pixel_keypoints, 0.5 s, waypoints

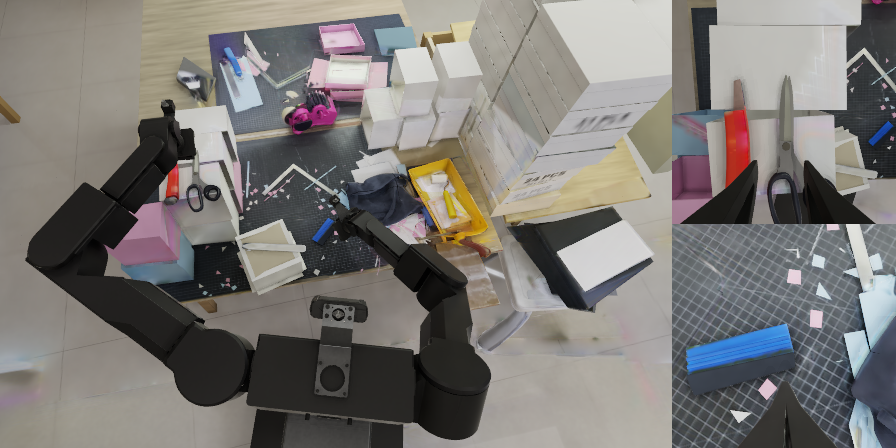R 13 3 1373, -37 3 93, 75 -58 32, 0. L -391 -177 1044, -6 13 99, 99 -13 8, 34. Camera 1266, 2 -46 -89

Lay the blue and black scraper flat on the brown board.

R516504522501508520505503520 L333374500361395500336399500
